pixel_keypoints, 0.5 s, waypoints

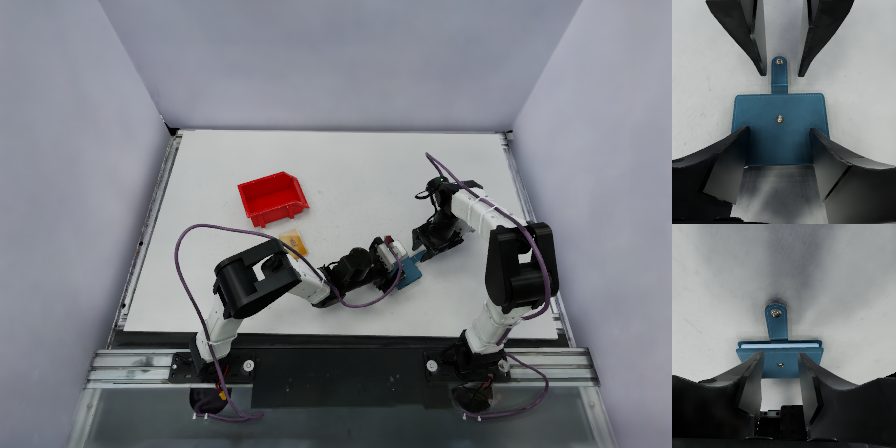R 232 78 1005, 0 52 85, 46 76 -46, 36. L 162 113 997, 83 -23 50, 48 75 -45, 59. Camera 946, 0 -51 -86

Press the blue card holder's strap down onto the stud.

R603505539586526536600552534 L522586506566587508549548511
